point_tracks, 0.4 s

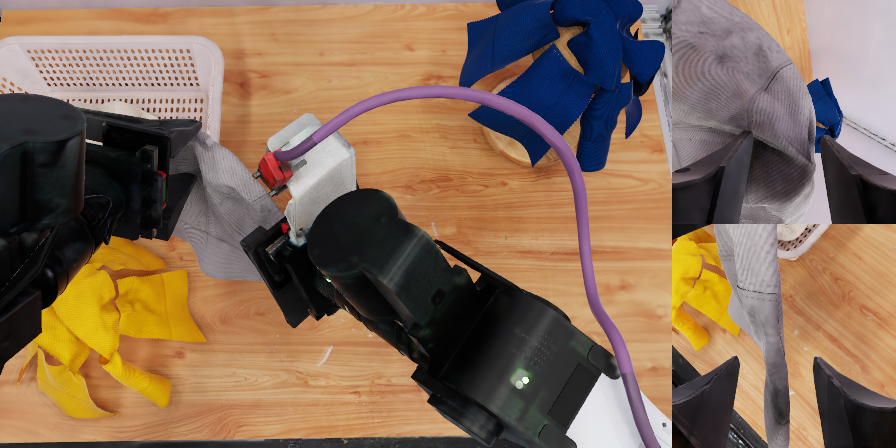R -42 21 519, -62 -36 69, 72 -60 33, 56. L -141 -63 503, 11 -53 84, 18 -82 -54, 51. Camera 823, 0 -28 -96
0: (377.2, 307.1, 0.436)
1: (258.9, 272.8, 0.507)
2: (320.4, 222.2, 0.532)
10: (121.8, 224.8, 0.402)
11: (181.2, 117.5, 0.484)
12: (178.5, 188.1, 0.522)

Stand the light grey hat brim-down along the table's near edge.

0: (378.3, 307.2, 0.437)
1: (277.2, 258.6, 0.514)
2: (304.9, 235.7, 0.525)
10: (121.7, 224.7, 0.402)
11: (180.7, 124.6, 0.487)
12: (178.6, 181.8, 0.519)
